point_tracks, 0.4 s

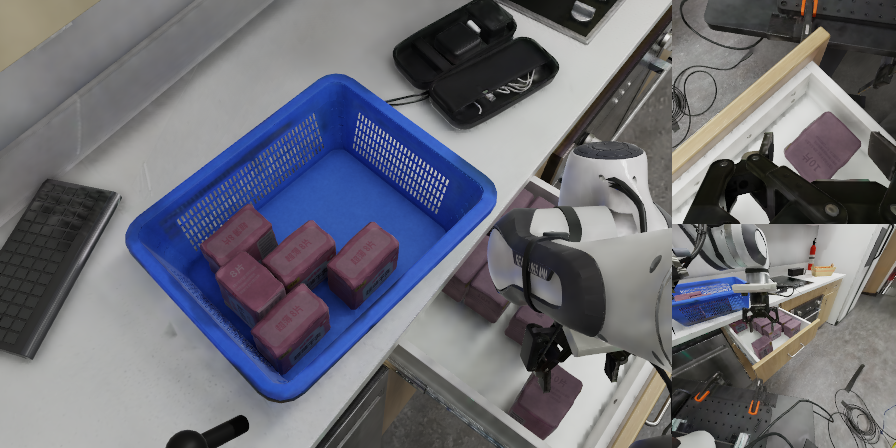R 323 212 836, 11 85 52, -99 15 -3, 81. Camera 851, -4 -50 -87
0: (586.0, 312.9, 0.774)
1: (614.0, 376.5, 0.838)
2: (540.1, 388.1, 0.834)

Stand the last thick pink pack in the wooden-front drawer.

0: (617.2, 297.2, 0.838)
1: (605.8, 387.0, 0.864)
2: (538.8, 346.7, 0.897)
